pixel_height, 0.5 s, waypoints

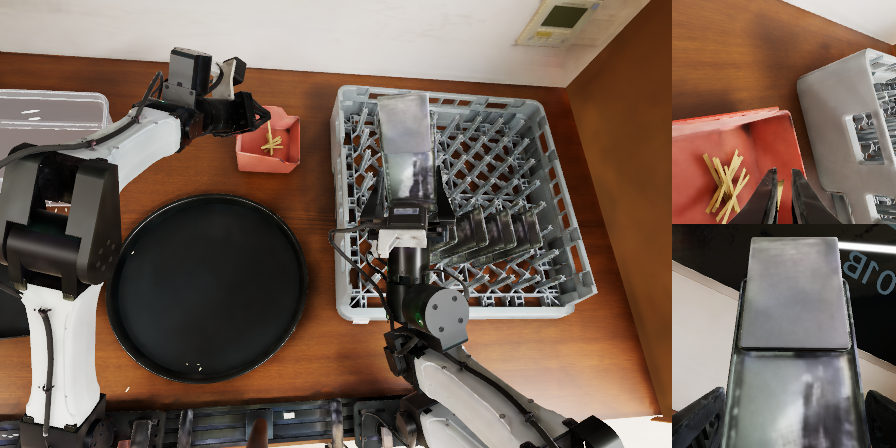R 168 454 274, -4 -37 93, 90 -41 -12, 73. L -47 659 509, 67 55 49, 71 -68 -21, 9. Camera 760, 14 91 39, 99 -15 0

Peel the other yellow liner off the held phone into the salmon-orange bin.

R409176306503530427481 L256111123505509507516
